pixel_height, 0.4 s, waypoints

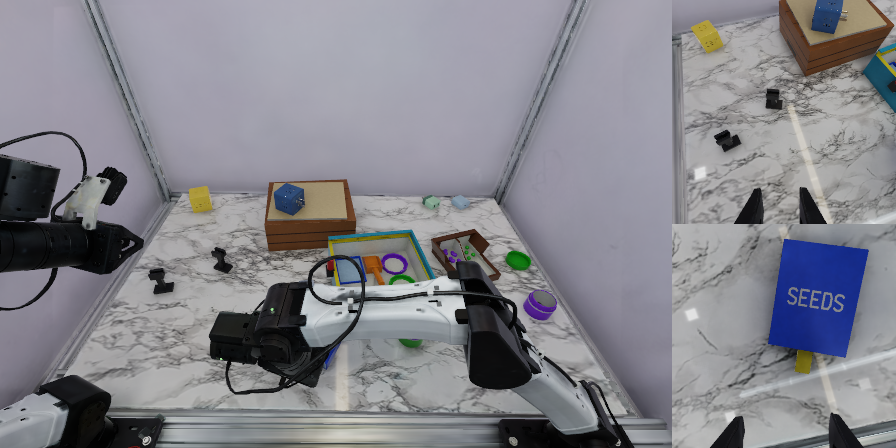R -60 584 292, 2 94 34, 95 9 -30, 47. L -330 365 381, 20 65 73, 96 0 -27, 23. Camera 658, 1 64 76, 100 -1 0

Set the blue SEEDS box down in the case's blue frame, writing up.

R308363070497503493499 L131254266511510497501
